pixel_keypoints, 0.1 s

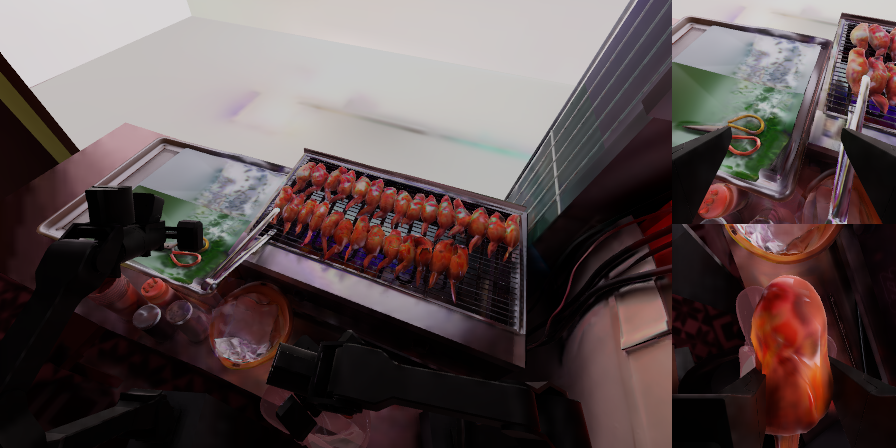R -32 308 585, -22 43 87, 67 -58 46, 32. L -363 7 673, 5 -19 98, 100 7 -3, 86. Camera 914, 0 -63 -78

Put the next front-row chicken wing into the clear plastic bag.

R495752482473761487490731483 L304524500365507500317502500
